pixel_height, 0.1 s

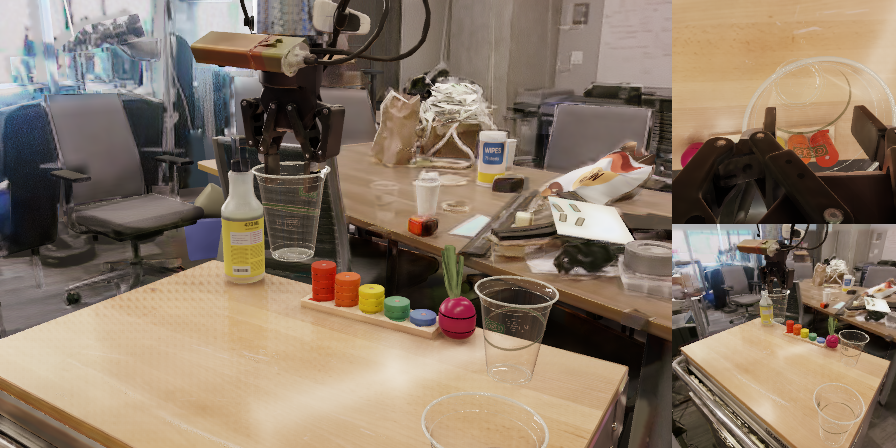R -54 163 761, 0 100 1, -81 -1 58, 56. Camera 384, 0 27 96, 100 0 0

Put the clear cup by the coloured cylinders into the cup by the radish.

R311180224500499500501
